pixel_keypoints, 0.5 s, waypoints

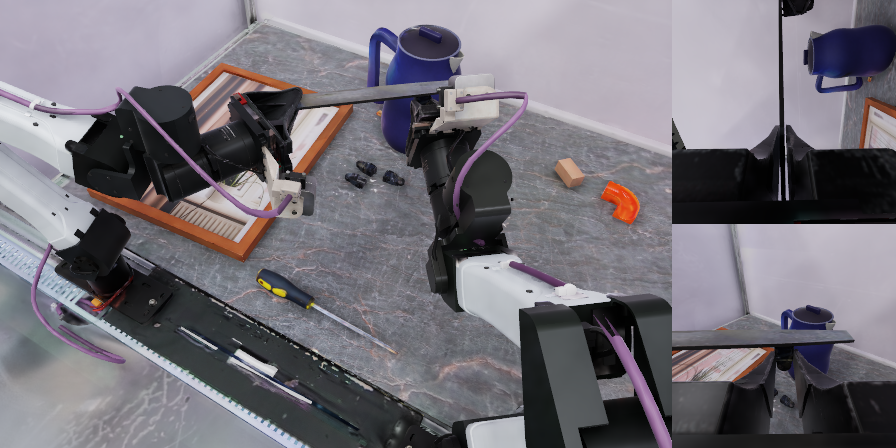R 117 -157 681, -12 -92 37, 99 -10 8, 19. L -50 -155 648, 83 -42 37, -5 61 79, 5. Camera 716, 0 -62 -78

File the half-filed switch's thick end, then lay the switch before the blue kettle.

R602469542571377580584372576 L350315482439272478438251484
